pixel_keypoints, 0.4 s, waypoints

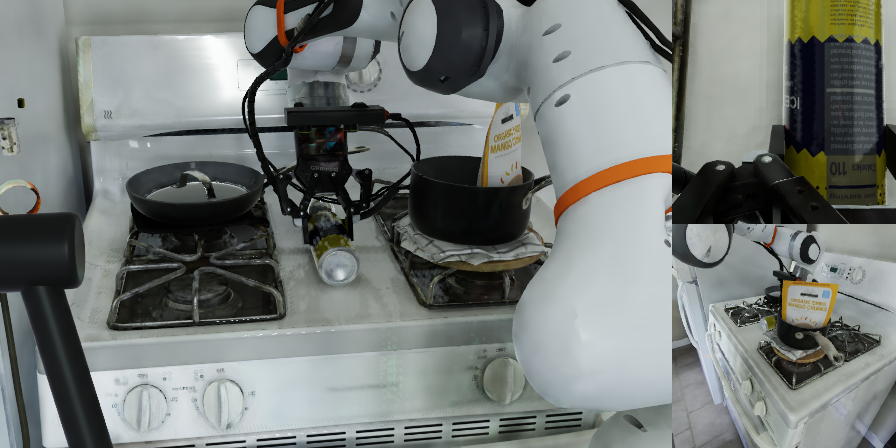R -12 20 1241, 8 99 -9, -99 6 -16, 56. Camera 494, 0 -93 -36

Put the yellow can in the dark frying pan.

R485369482505494488479497495
